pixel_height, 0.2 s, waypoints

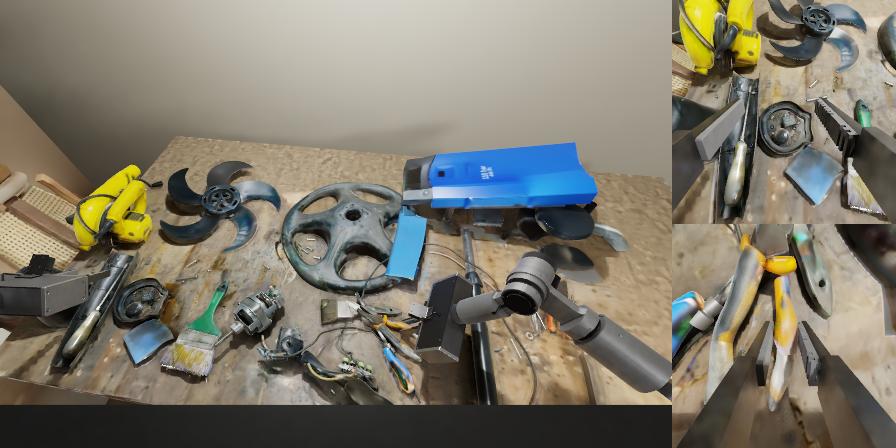R 156 708 311, -38 89 25, 40 -8 91, 19. L -495 537 346, 3 70 71, 100 0 -4, 60. Base. Camera 731, 0 75 66, 100 1 0

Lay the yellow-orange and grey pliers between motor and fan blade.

R406326033500500500481 L088274194500500500501 B500500500
